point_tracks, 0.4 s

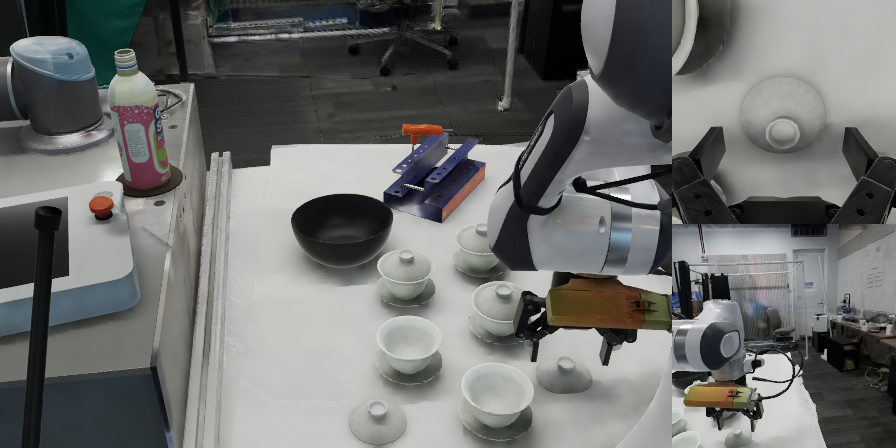R 309 181 977, 3 84 55, 99 3 -10, 85. Camera 732, -4 -83 -55
0: (581.6, 289.3, 0.911)
1: (527.5, 358.3, 0.982)
2: (608.2, 362.0, 0.972)

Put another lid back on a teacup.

0: (581.9, 287.5, 0.909)
1: (527.6, 356.7, 0.980)
2: (608.5, 360.4, 0.970)
